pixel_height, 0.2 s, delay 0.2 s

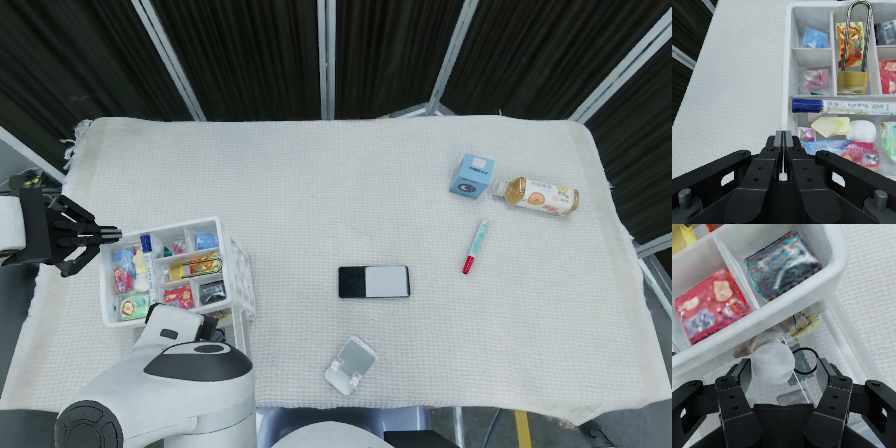R -235 687 48, -5 94 33, 96 14 -24, 59. L -379 588 207, 42 85 33, 23 25 -94, 1. Camera 851, 1 93 36, 100 -1 0

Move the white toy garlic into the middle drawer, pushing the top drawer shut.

R195338162497500501499 L109238259499500499499
